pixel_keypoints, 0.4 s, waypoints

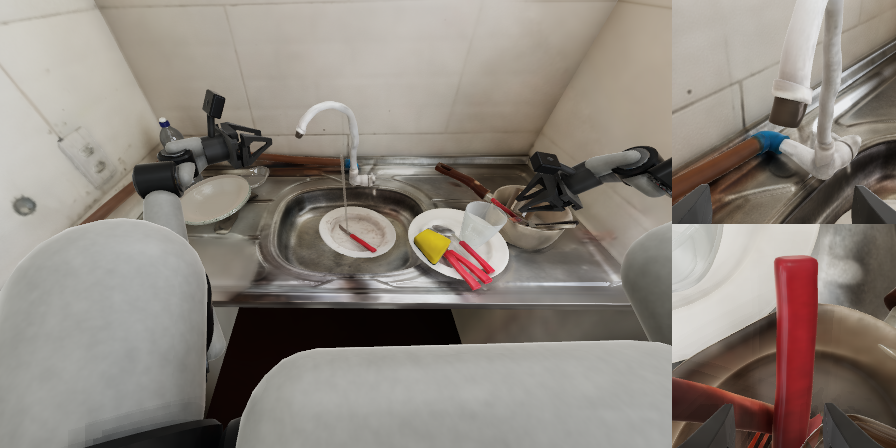R 449 -49 616, -51 41 75, 18 -81 56, 32. L -173 -200 599, 76 -39 52, 64 54 -55, 50. Base. Camera 523, -1 -70 -72

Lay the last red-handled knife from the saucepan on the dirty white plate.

R728440551673492543668465547 L374390500433379503420366497 B500500500
